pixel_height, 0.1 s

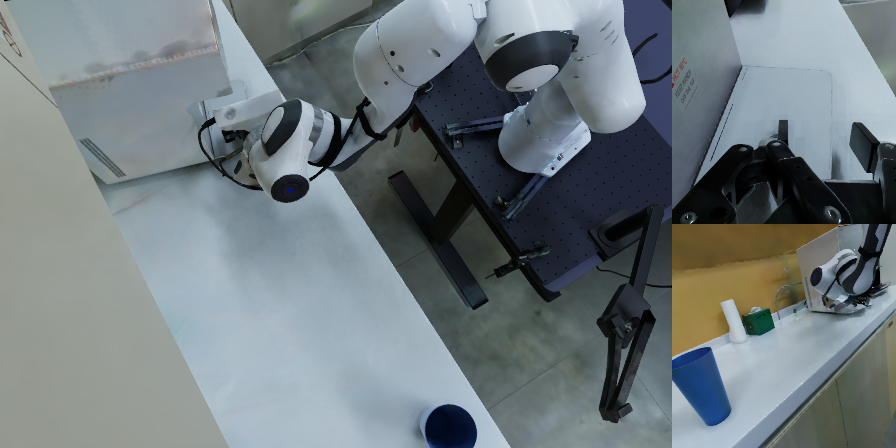R -202 1048 577, -36 55 75, 92 7 39, 54. Camera 1082, 0 96 29, 100 0 0

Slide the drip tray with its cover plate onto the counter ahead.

R243113025500500501499
